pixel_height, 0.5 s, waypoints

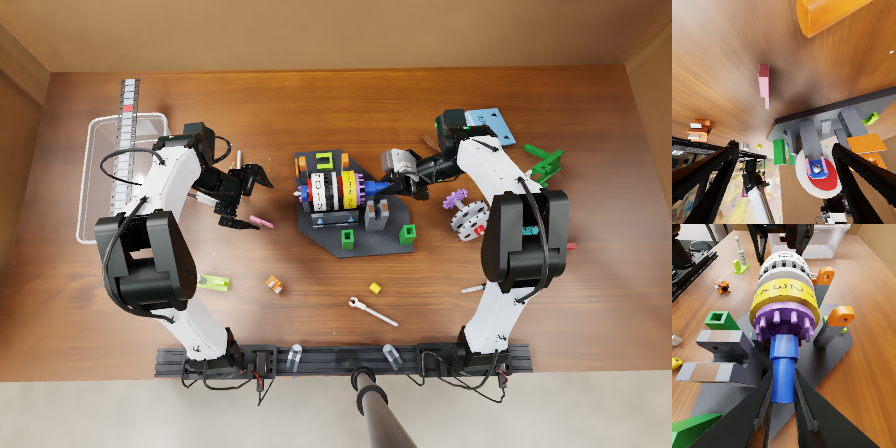R 103 793 341, -80 60 -7, -8 1 100, 20. L -173 805 300, 56 82 -7, 28 -10 95, 98. Camera 894, -1 95 30, 100 1 0

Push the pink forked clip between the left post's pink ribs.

R382187101501500497496 L243208069497513519500
